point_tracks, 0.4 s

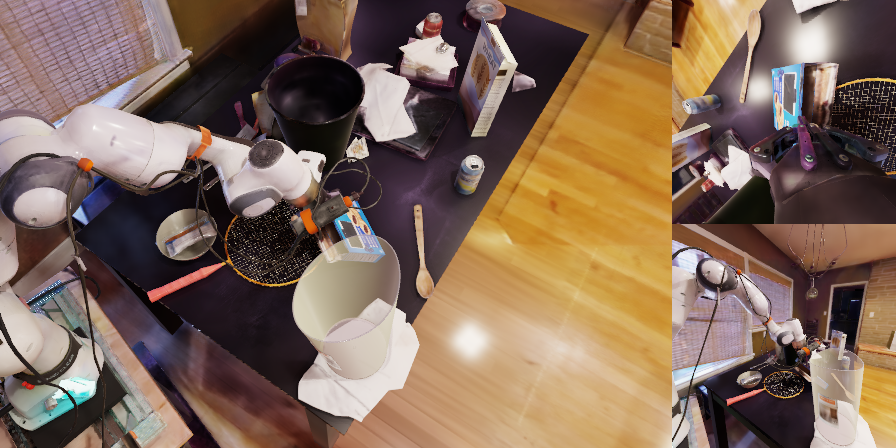R -15 -18 1211, 36 35 87, -85 50 15, 2. Camera 1174, 0 -53 -85
0: (311.3, 198.6, 1.107)
1: (333.7, 214.9, 1.210)
2: (326.4, 219.3, 1.213)

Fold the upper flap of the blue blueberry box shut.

0: (327.3, 187.6, 1.094)
1: (344.9, 208.3, 1.197)
2: (337.1, 212.3, 1.199)
